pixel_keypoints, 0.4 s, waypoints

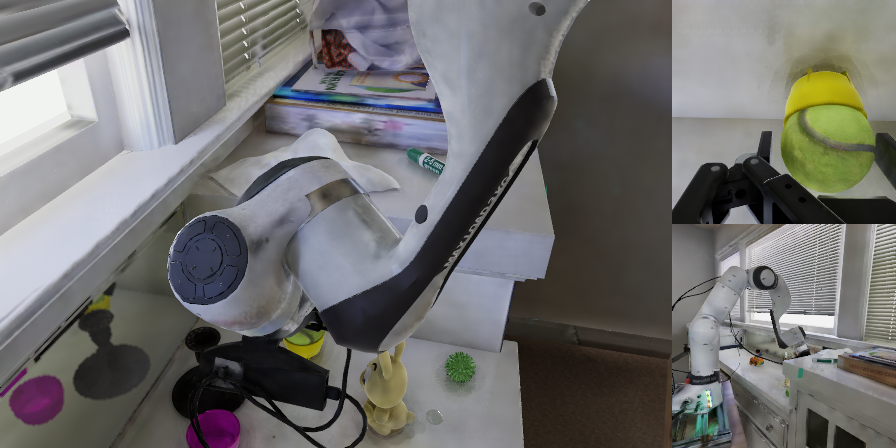R -43 130 735, 16 30 94, -97 -12 21, 76. Camera 546, 0 -85 -52

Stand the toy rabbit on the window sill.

R481574382530603414449598396
